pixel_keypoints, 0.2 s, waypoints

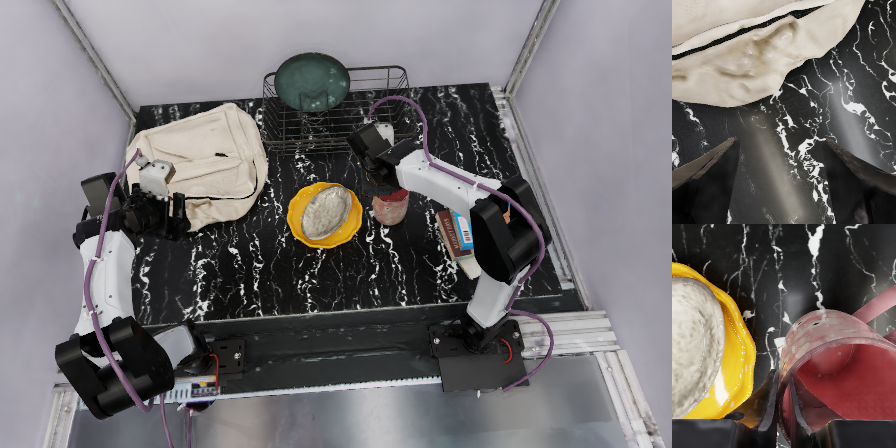R 95 -82 987, 0 -7 100, 100 -4 -1, 6. L -360 -9 909, 21 -26 94, 96 24 -15, 59. Camera 932, -2 -48 -88

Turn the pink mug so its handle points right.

R540440505539443504546445501 L304517500357502499323488500
